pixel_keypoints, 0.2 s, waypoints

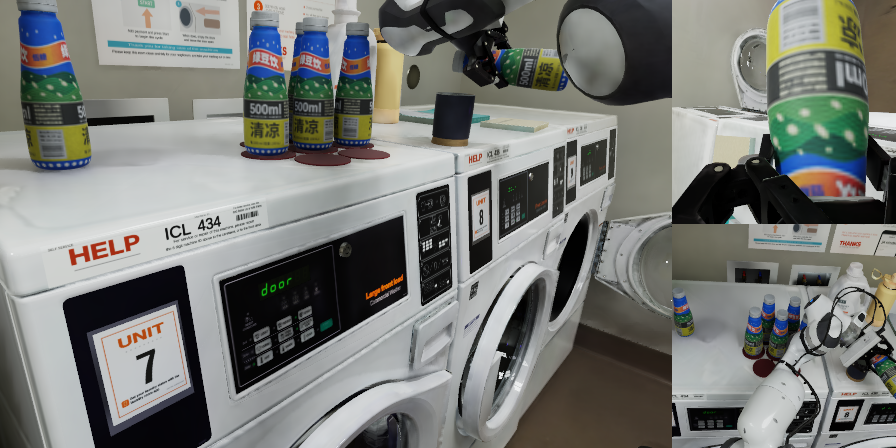R 331 -300 879, 75 41 52, -32 91 -26, 61. Camera 145, 5 -94 -33

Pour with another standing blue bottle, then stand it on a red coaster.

R623195447658253455649279469
